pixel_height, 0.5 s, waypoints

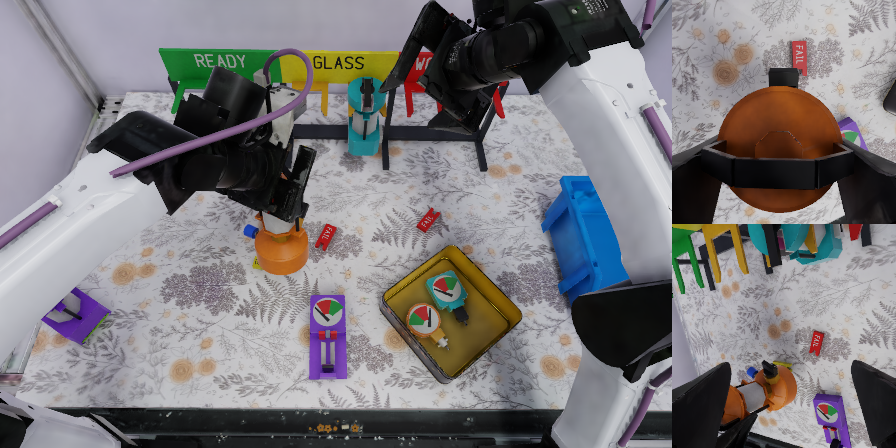R 111 416 442, -32 73 61, 83 52 -19, 89. L -84 503 338, 34 79 51, 88 -8 -46, 77. Camera 708, 0 87 50, 100 -1 0

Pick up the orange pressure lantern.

R422118282468510521506 L324171249518469468459
